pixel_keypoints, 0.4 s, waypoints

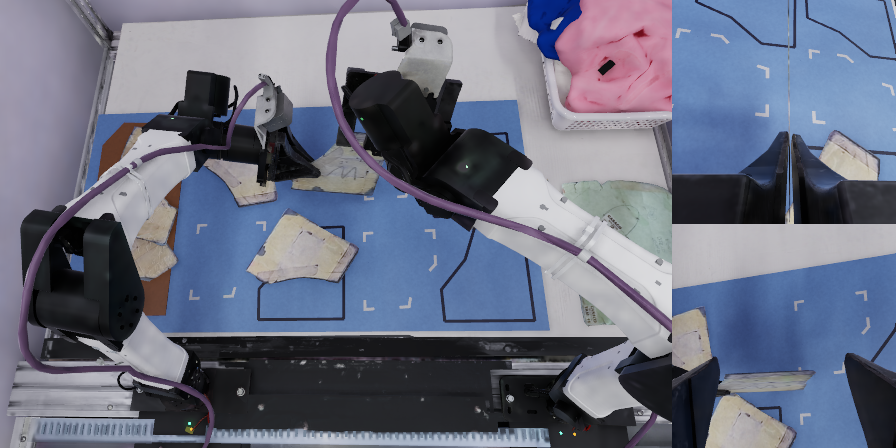R 67 -150 667, -6 -64 77, 99 7 14, 88. L -36 -90 778, 98 10 19, 1 86 -51, 2. Camera 849, -7 -33 -94

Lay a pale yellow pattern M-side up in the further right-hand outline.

R539408551502300507578323507 L402396504476416492476409494
